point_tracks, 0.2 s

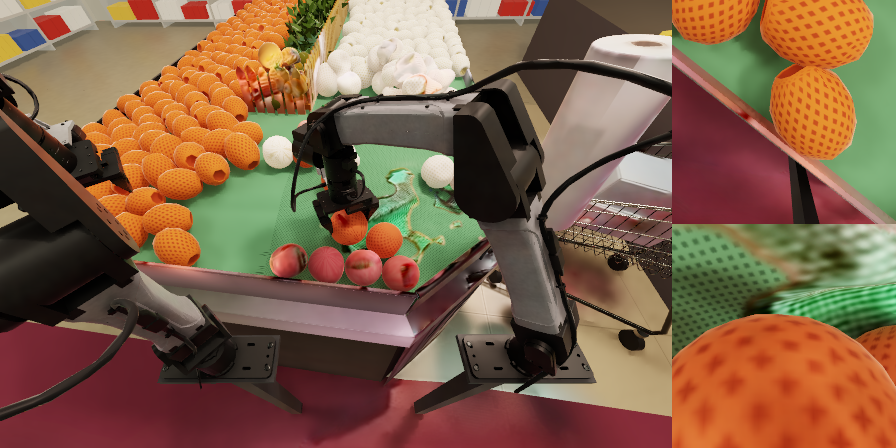R 27 1 609, 13 68 72, 94 -32 14, 80. L -417 -49 472, -9 41 91, 87 -41 27, 94. Camera 511, -4 -63 -78
0: (342.2, 182.8, 0.522)
1: (327.3, 231.8, 0.602)
2: (368.3, 217.5, 0.616)
10: (35.1, 151.5, 0.363)
11: (133.1, 184.3, 0.488)
12: (60.7, 209.0, 0.456)

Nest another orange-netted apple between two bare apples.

0: (342.4, 194.5, 0.544)
1: (329.0, 239.8, 0.625)
2: (366.9, 226.9, 0.637)
10: (35.3, 151.6, 0.363)
11: (133.2, 184.2, 0.488)
12: (60.8, 208.9, 0.457)
